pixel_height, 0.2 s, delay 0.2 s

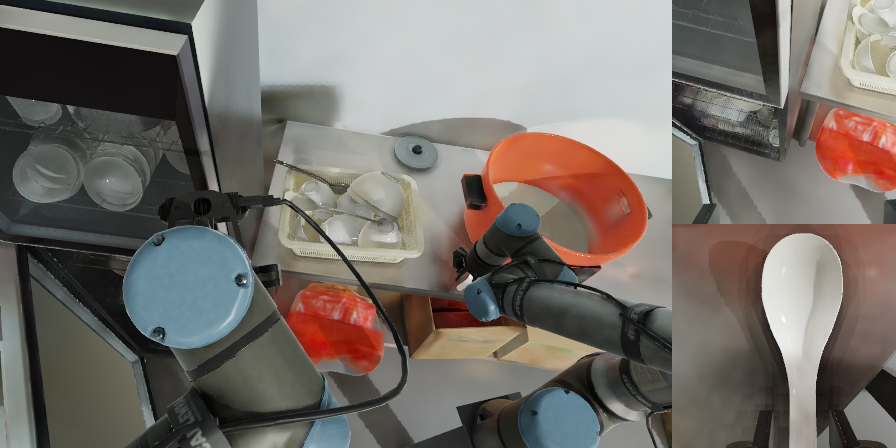R 447 899 461, 5 100 3, 59 0 -81, 34. L -101 502 240, -11 89 45, 98 1 22, 88. Camera 932, 9 82 57, 99 -11 0

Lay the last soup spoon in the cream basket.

R463285020500500500466
